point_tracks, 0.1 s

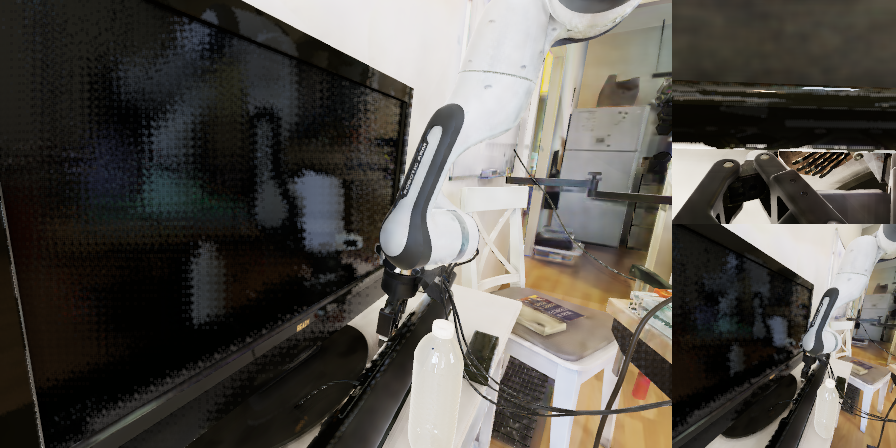R 115 251 727, -14 95 27, -45 18 -87, 63. Camera 410, 4 -97 -22
0: (398.4, 288.7, 0.695)
1: (393.7, 328.9, 0.764)
2: (381.9, 347.2, 0.691)

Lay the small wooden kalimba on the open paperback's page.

0: (398.4, 288.2, 0.696)
1: (390.3, 332.0, 0.748)
2: (383.9, 341.4, 0.711)
